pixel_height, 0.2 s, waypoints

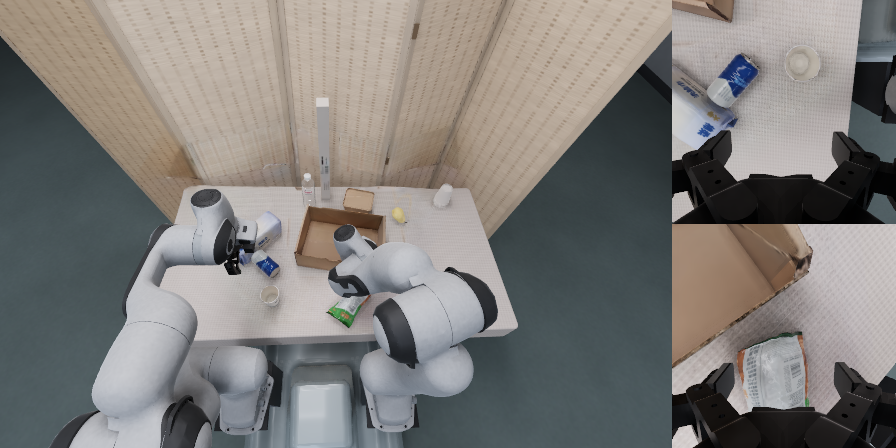R 119 1092 448, 26 96 -6, 70 -23 -67, 85. L -305 887 429, -2 100 -1, 2 0 -100, 85. Camera 1197, 1 84 54, 100 -1 0

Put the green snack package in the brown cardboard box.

R363279095499497499500
